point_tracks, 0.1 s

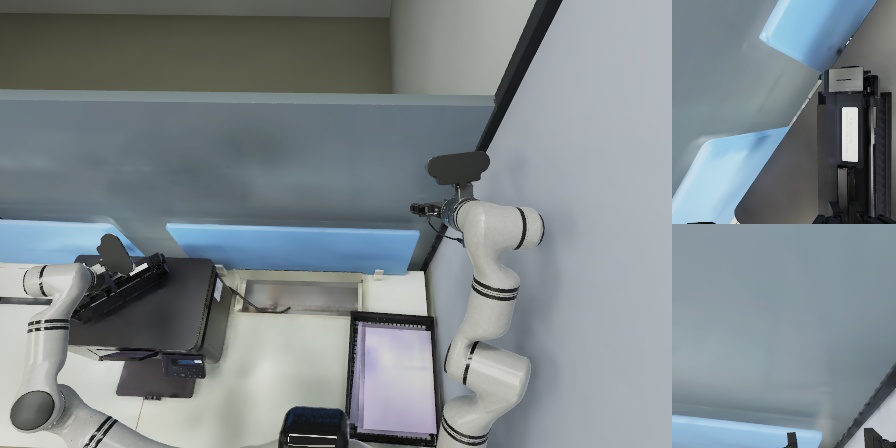R 207 -40 818, -5 -14 99, 99 -12 3, 62. L -589 147 996, -24 14 96, 51 86 0, 9. Camera 1294, -1 -49 -87
0: (452.1, 211.6, 0.699)
1: (413.6, 207.8, 0.816)
2: (451.2, 203.3, 0.819)
10: (93.8, 280.1, 0.881)
11: (113.6, 284.9, 0.996)
12: (107.8, 275.3, 0.996)

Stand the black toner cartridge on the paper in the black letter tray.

10: (97.5, 280.8, 0.879)
11: (116.3, 283.7, 0.994)
12: (112.6, 277.0, 0.994)
